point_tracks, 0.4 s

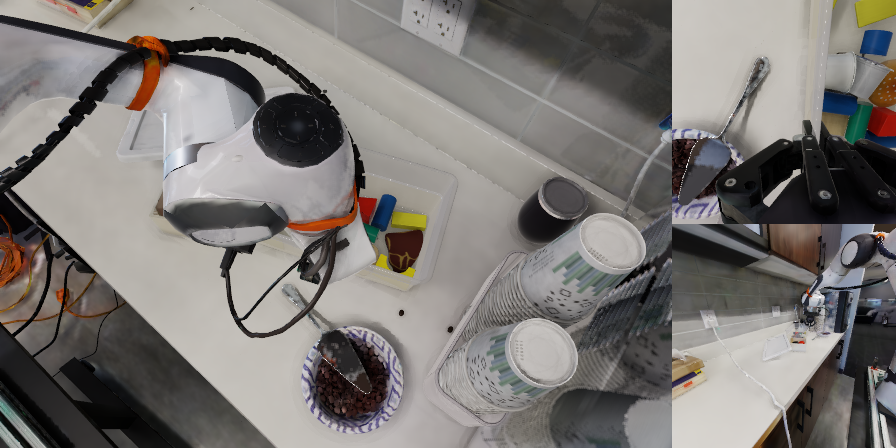R -12 46 655, 4 36 93, 33 -88 33, 7. Camera 700, -1 -46 -89
0: (322.9, 226.4, 0.543)
1: (325.3, 262.5, 0.651)
2: (331.1, 246.5, 0.659)

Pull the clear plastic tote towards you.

0: (292.4, 260.2, 0.524)
1: (300.6, 289.7, 0.632)
2: (305.4, 277.1, 0.639)
